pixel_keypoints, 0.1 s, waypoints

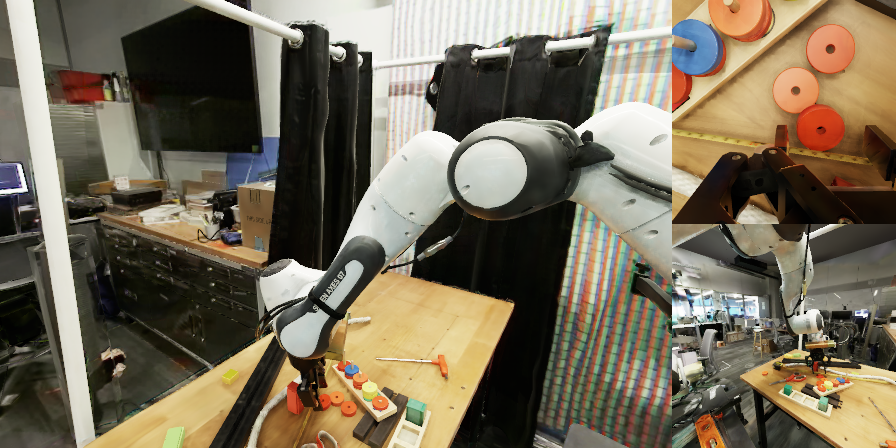R -35 398 754, 25 91 32, -14 37 -92, 55. Camera 606, -1 -97 -25

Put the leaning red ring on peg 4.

R472703509490740513483785506
